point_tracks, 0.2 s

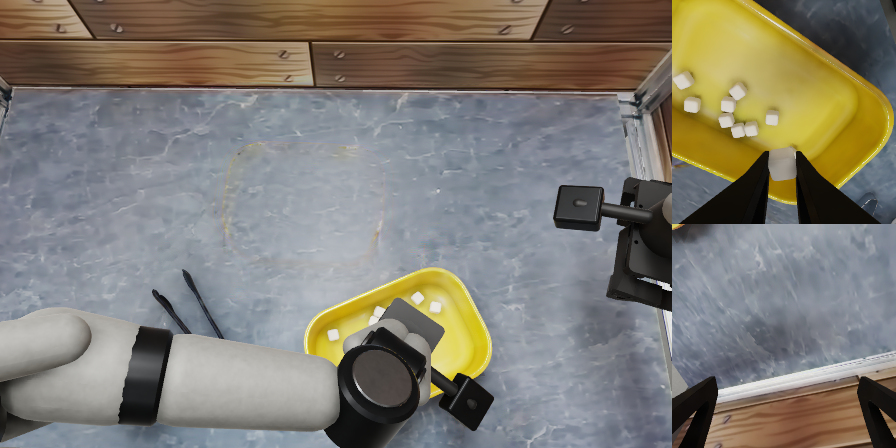R 332 39 580, 3 34 94, 31 -90 32, 89. L 68 166 622, 4 33 94, -58 77 -25, 16. Camera 777, -3 -33 -94
0: (687.2, 221.4, 0.468)
1: (616.3, 302.1, 0.563)
2: (628.1, 215.4, 0.598)
10: (398.1, 348.6, 0.509)
11: (382.3, 369.9, 0.618)
12: (398.6, 345.4, 0.627)

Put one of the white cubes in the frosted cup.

0: (687.2, 221.3, 0.468)
1: (616.4, 302.0, 0.563)
2: (628.1, 215.4, 0.598)
10: (395.7, 346.7, 0.509)
11: (381.1, 367.3, 0.618)
12: (394.3, 346.7, 0.626)
